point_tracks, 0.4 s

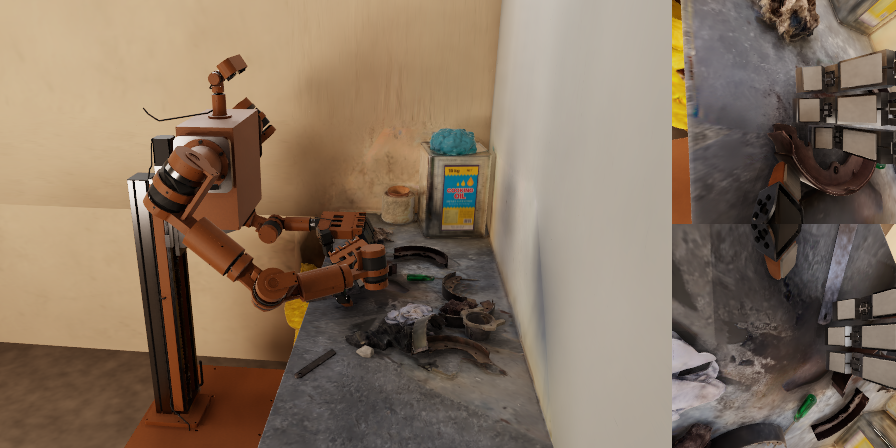R 52 222 1863, 29 93 21, -59 35 -73, 73, tips -132 -44 138, -177 -127 123, -152 -157 130, -126 -181 117. L 50 136 2101, -4 89 45, 81 -23 54, 26, tips -133 62 127, -139 110 124, -95 117 120, -72 142 110. Camera 871, 0 -94 -34
0: (341.5, 260.0, 1.838)
1: (361.2, 289.2, 1.897)
2: (344.1, 302.3, 1.830)
3: (-0.132, -0.044, 0.138)
4: (-0.177, -0.127, 0.123)
5: (-0.152, -0.157, 0.130)
6: (-0.126, -0.181, 0.117)
10: (351.9, 232.4, 2.048)
11: (355.4, 261.2, 2.114)
12: (345.0, 264.7, 2.089)
13: (-0.133, 0.062, 0.127)
14: (-0.139, 0.110, 0.124)
15: (-0.095, 0.117, 0.120)
16: (-0.072, 0.142, 0.110)

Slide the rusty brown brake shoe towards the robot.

0: (340.1, 260.2, 1.837)
1: (359.7, 289.3, 1.896)
2: (343.0, 302.5, 1.829)
3: (-0.132, -0.044, 0.139)
5: (-0.152, -0.157, 0.129)
6: (-0.126, -0.182, 0.117)
10: (351.9, 232.4, 2.048)
11: (355.3, 261.2, 2.113)
12: (345.1, 264.6, 2.089)
16: (-0.073, 0.143, 0.110)
